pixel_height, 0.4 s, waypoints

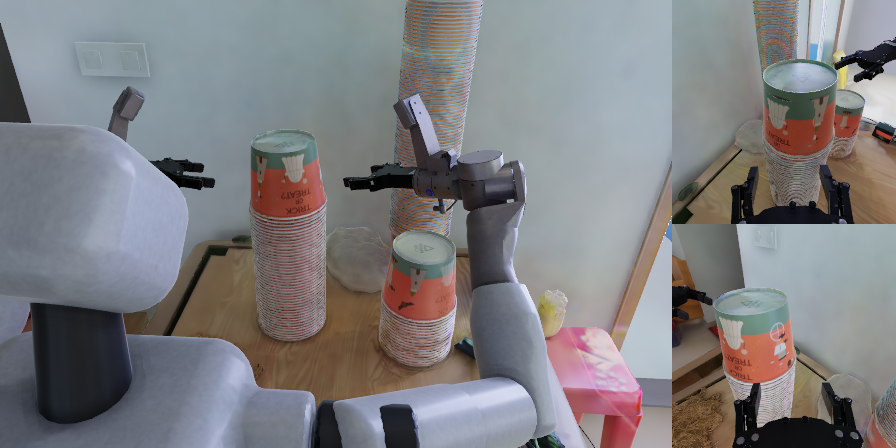R 57 394 866, -68 29 67, 70 -1 71, 70. L -255 401 878, 85 28 45, 47 0 -88, 70. Camera 810, 1 50 87, 100 -1 0

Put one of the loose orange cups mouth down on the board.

R339165433499473501500 L224163430500514501500
